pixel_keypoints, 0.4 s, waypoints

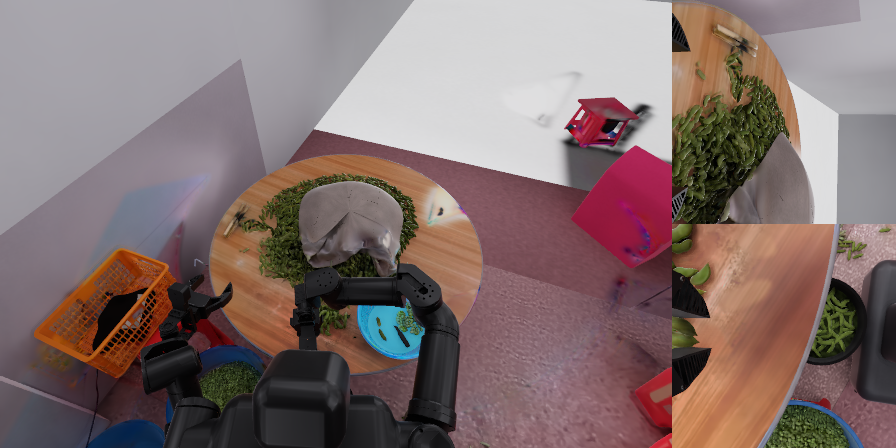R -90 370 1107, 1 65 76, -99 9 -6, 24. L -377 175 1066, 28 -54 79, 96 22 -19, 94. Camera 1147, -1 -65 -76

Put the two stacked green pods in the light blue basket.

R517631445521655450510657450
